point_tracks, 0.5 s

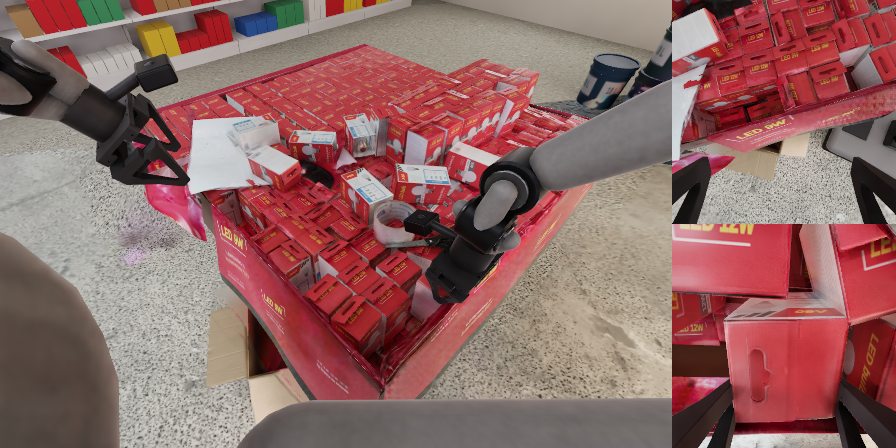R 191 106 559, -6 65 76, 73 -50 47, 57. L -235 -92 486, 52 38 76, 43 66 -62, 89. Base. Camera 500, -1 -69 -73
0: (476.5, 244.4, 0.467)
1: (436.2, 300.9, 0.540)
2: (462.0, 274.1, 0.577)
10: (85.8, 108.4, 0.395)
11: (181.1, 182.5, 0.453)
12: (171.4, 142.2, 0.520)
base: (0.000, 0.000, 0.000)

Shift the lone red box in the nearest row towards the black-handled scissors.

0: (480.0, 243.1, 0.461)
1: (439.1, 300.1, 0.534)
2: (464.4, 273.9, 0.570)
10: (85.8, 108.3, 0.395)
11: (181.1, 182.5, 0.453)
12: (171.3, 142.1, 0.520)
